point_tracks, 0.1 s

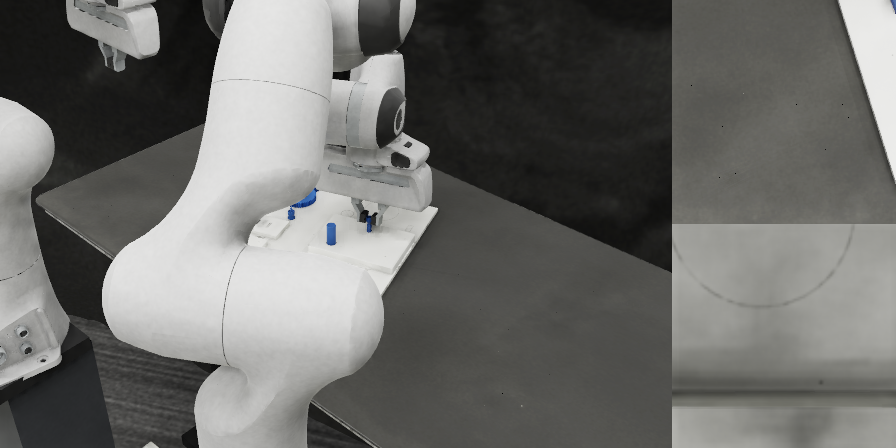R 57 -12 1416, -3 89 45, 91 21 -36, 11. L -355 -260 1353, -4 84 54, 73 39 -56, 0. Camera 840, 0 -82 -57
0: (373.4, 150.4, 1.362)
1: (361.3, 215.0, 1.422)
2: (378.3, 218.9, 1.411)
10: (106.8, -11.9, 1.288)
11: (118.6, 64.0, 1.347)
12: (111.3, 60.4, 1.358)

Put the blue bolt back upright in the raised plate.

0: (373.5, 151.0, 1.369)
1: (364.2, 215.9, 1.426)
2: (375.2, 218.4, 1.419)
10: (106.8, -11.8, 1.288)
11: (118.7, 64.0, 1.348)
12: (111.3, 60.4, 1.359)
